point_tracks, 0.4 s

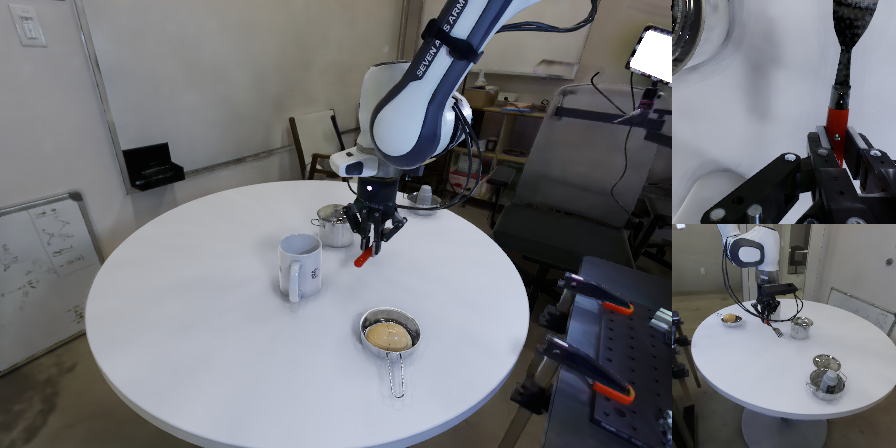R 70 52 685, -5 89 46, 87 26 -41, 15. Camera 424, 4 -88 -47
0: (376.2, 194.8, 0.630)
1: (362.3, 246.8, 0.692)
2: (378.1, 251.8, 0.678)

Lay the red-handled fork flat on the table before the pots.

0: (378.0, 192.5, 0.626)
1: (367.9, 245.8, 0.686)
2: (377.0, 248.6, 0.678)
